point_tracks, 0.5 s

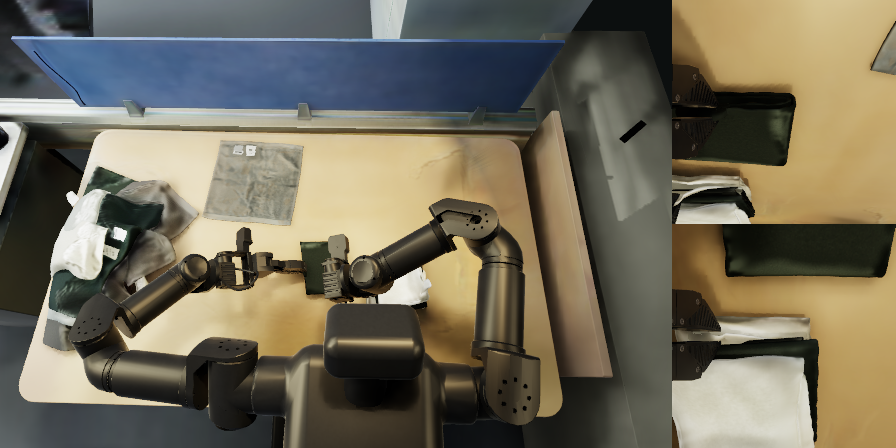R 97 200 1139, 37 30 88, 92 -22 -31, 9. L -104 134 1194, 75 12 64, 64 -35 -68, 9. Camera 1200, 0 -36 -93
0: (356.2, 286.0, 1.033)
1: (364.7, 293.3, 1.143)
2: (374.2, 291.7, 1.134)
10: (267.9, 265.9, 1.117)
11: (304.7, 266.6, 1.184)
12: (299.2, 269.2, 1.204)

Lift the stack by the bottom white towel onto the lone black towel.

0: (357.5, 284.8, 1.021)
1: (367.1, 292.0, 1.130)
2: (373.7, 290.9, 1.124)
10: (278.5, 282.5, 1.110)
11: (315.4, 282.3, 1.173)
12: (311.9, 284.0, 1.188)
